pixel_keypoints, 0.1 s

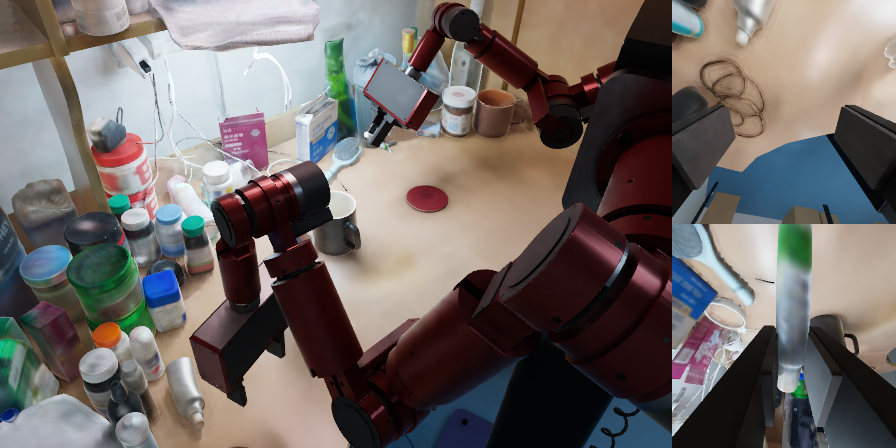R 79 -186 1181, -50 80 34, 55 60 -59, 15. L -109 201 762, 0 74 67, 52 -57 64, 77. Camera 798, 0 -75 -66

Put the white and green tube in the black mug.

R564301476523365467530376468
